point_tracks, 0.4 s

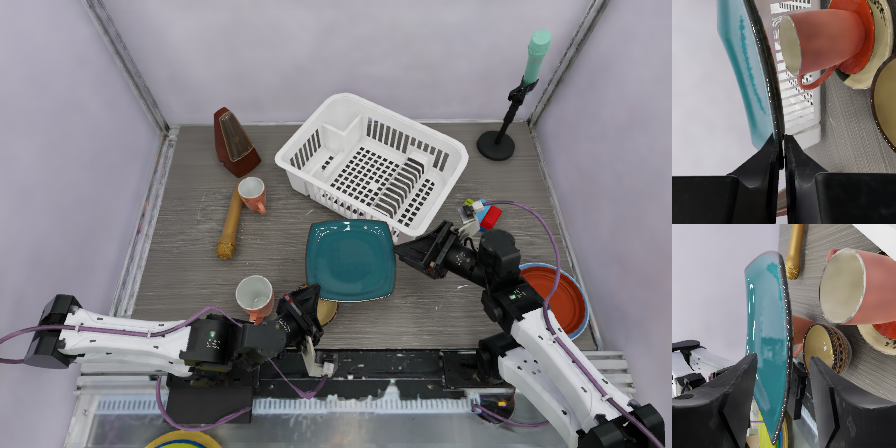R 139 57 844, -76 -39 53, 38 40 84, 41. L -40 136 821, 73 -34 59, -25 67 70, 5. Camera 966, -2 -50 -87
0: (456.3, 278.3, 0.780)
1: (399.7, 246.5, 0.818)
2: (406.9, 256.6, 0.869)
10: (266.3, 320.2, 0.750)
11: (314.6, 295.1, 0.830)
12: (317.3, 288.2, 0.812)

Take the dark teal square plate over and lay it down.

0: (442.7, 279.2, 0.789)
1: (387.6, 247.3, 0.829)
2: (395.6, 257.9, 0.880)
10: (266.4, 320.2, 0.750)
11: (315.2, 294.3, 0.827)
12: (317.3, 288.8, 0.813)
